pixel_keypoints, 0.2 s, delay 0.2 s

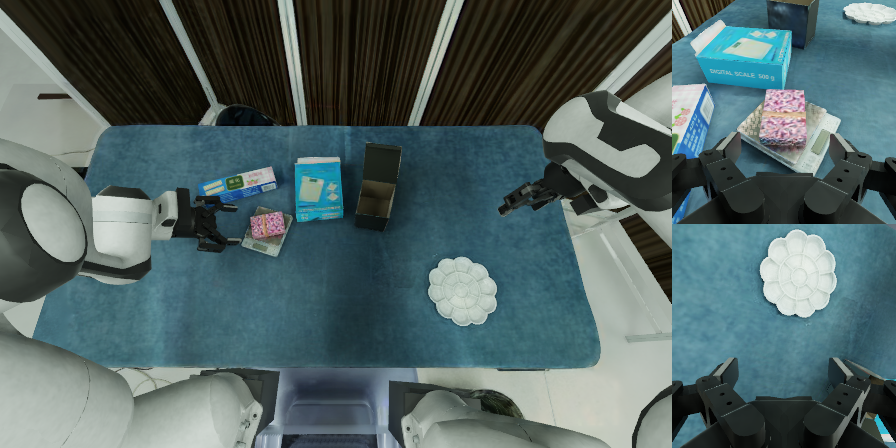R 388 -33 705, -23 43 87, -93 15 -32, 85. L -258 2 856, 79 5 61, 22 91 -36, 82. Camera 870, 0 -38 -92

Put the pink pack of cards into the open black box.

R729429498701471500662481497 L354495510404528505400472509
